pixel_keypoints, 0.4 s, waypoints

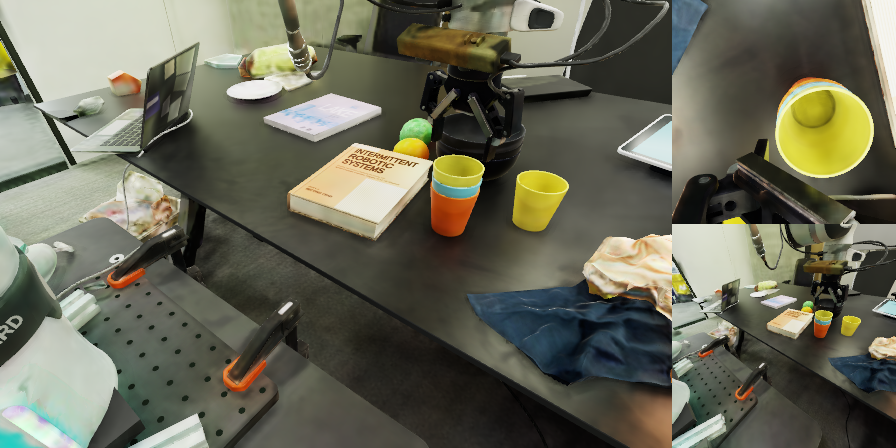R 193 -114 606, 2 81 58, -65 -43 63, 91. Camera 412, -2 -81 -58

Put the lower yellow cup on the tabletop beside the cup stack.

R634308536652440532592403533
